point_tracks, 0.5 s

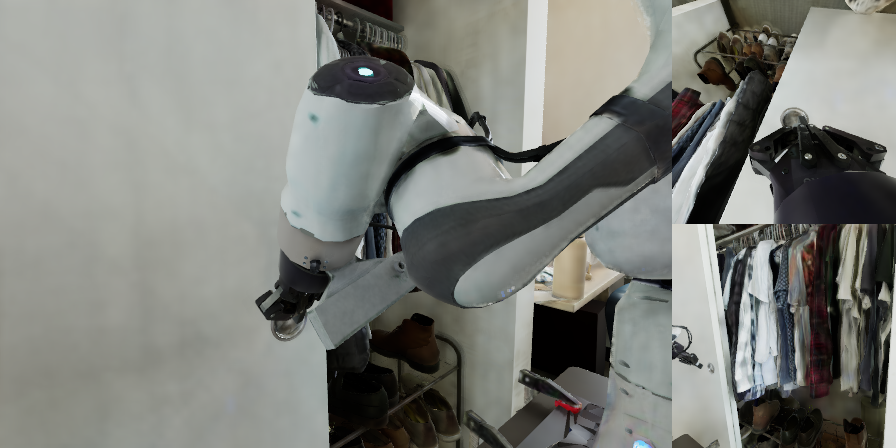R -57 129 469, -22 67 71, -75 35 -56, 0. Camera 401, -2 -99 -12
0: (310.7, 264.9, 0.384)
1: (302.4, 309.7, 0.475)
2: (291.0, 316.7, 0.463)

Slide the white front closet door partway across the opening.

0: (305.3, 274.6, 0.419)
1: (298.5, 314.3, 0.510)
2: (287.9, 320.9, 0.499)
